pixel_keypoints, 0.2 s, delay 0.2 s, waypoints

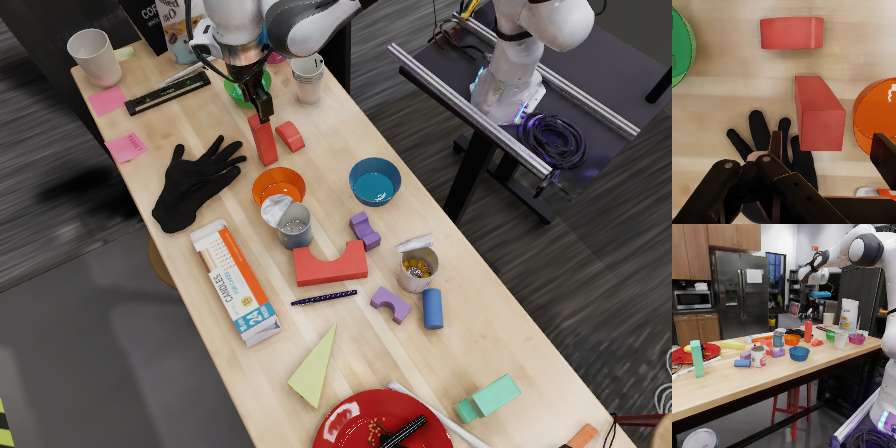R -167 -240 1013, 0 45 89, 53 76 -38, 66. Camera 976, 0 -45 -89

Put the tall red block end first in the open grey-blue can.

R414283526415323523434364524
